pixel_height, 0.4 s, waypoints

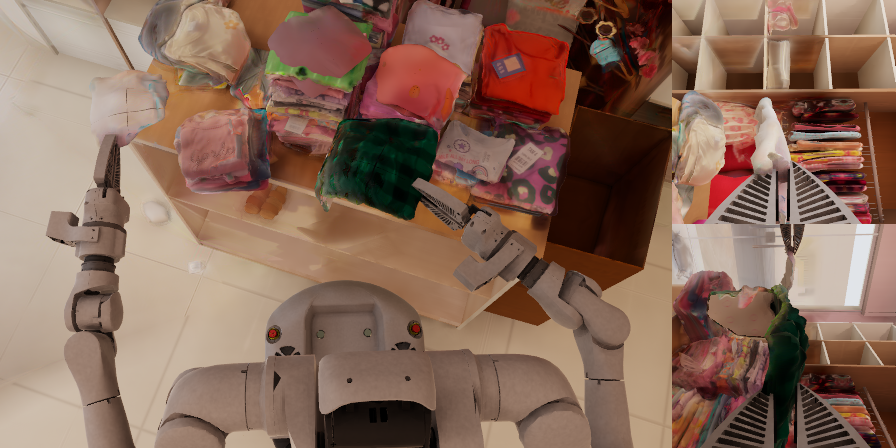R 162 1008 438, -75 5 66, -4 -100 3, 18. L -436 1009 535, -3 0 100, 1 -100 0, 9. Camera 1365, 0 94 34, 100 0 0

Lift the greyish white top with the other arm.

R353195325501500501482 L110142358500500499491
